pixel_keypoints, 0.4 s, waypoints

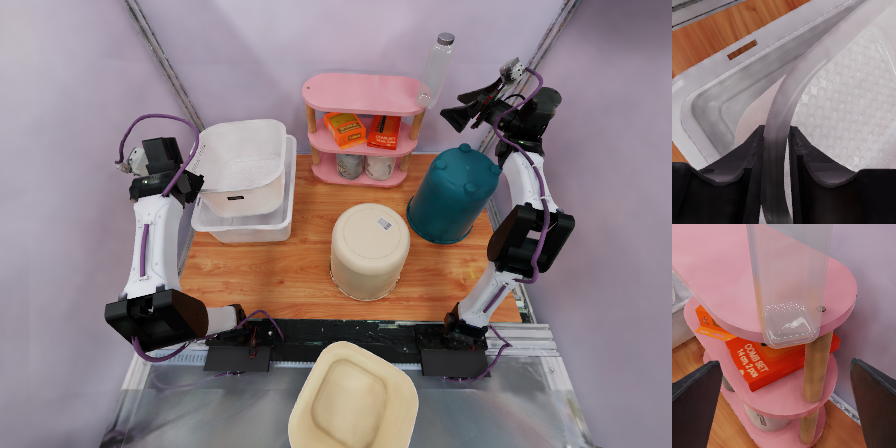R 324 -326 719, -72 -63 28, 69 -62 37, 85. L -401 -101 739, -47 -17 87, 45 -89 7, 15. Camera 859, -2 -51 -86

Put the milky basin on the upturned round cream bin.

R657357501608335500628309500 L355442478356428475353437479
